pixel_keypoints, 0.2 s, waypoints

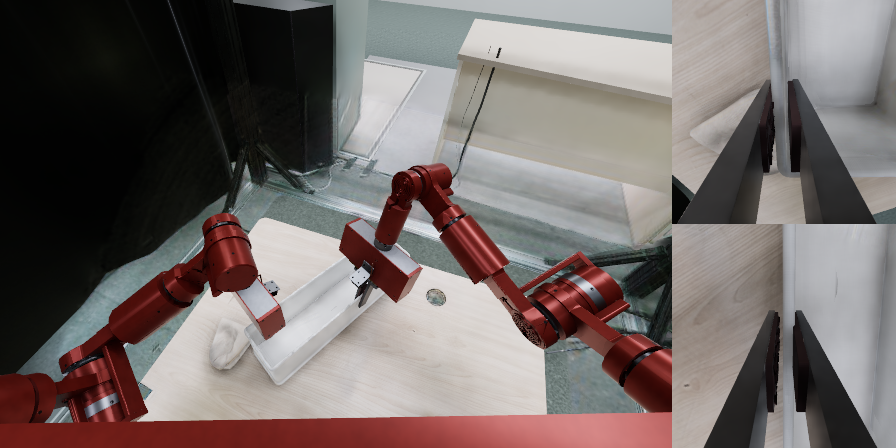R 55 167 707, -20 76 62, -66 -57 49, 6. L -157 207 671, 0 66 75, 65 57 -50, 6. Base. Camera 727, 0 -66 -75

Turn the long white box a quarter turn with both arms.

R540544465529607471523598467 L411592463426643469420633465 B500500500
